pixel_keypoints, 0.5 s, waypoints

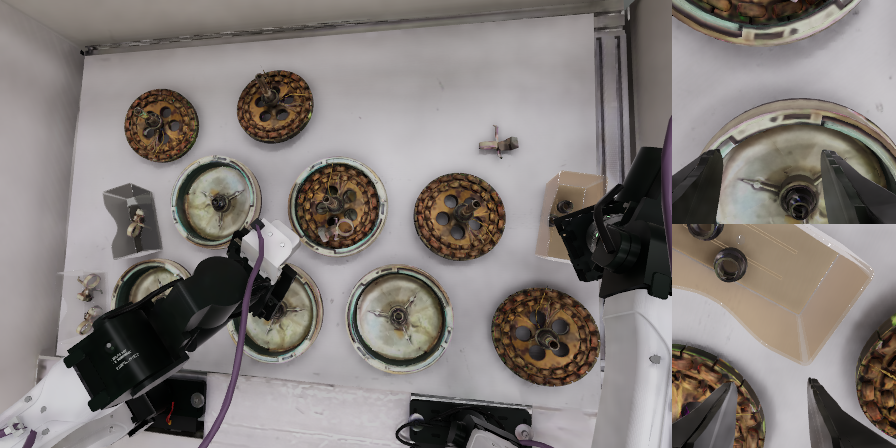R 342 23 515, 50 -6 86, 34 93 -13, 34. L -95 72 575, 50 -37 79, 76 62 -20, 46. Camera 698, -19 -9 -98

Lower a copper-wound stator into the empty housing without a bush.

R745676435697585465740634460 L385630504458589504426548506
